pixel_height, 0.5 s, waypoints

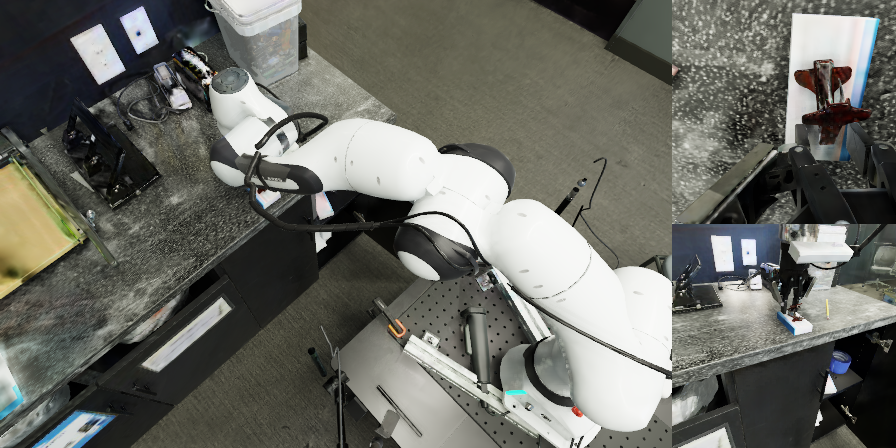R -215 914 608, -6 100 6, -69 0 -73, 34. Camera 1334, 0 89 46, 100 0 0

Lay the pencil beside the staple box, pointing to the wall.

R254149504498516499499
